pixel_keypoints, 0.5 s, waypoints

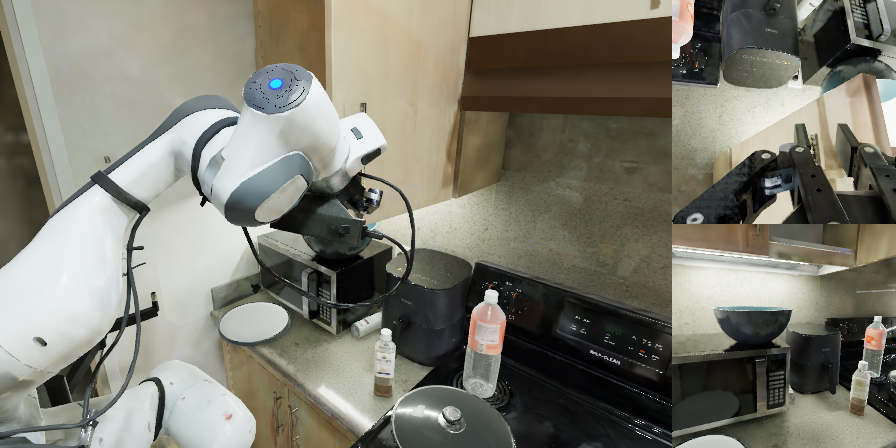R 30 -25 681, 26 33 91, -92 -19 33, 26. Camera 858, 0 -94 -33

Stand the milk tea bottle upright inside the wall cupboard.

R482565638507629572492616583
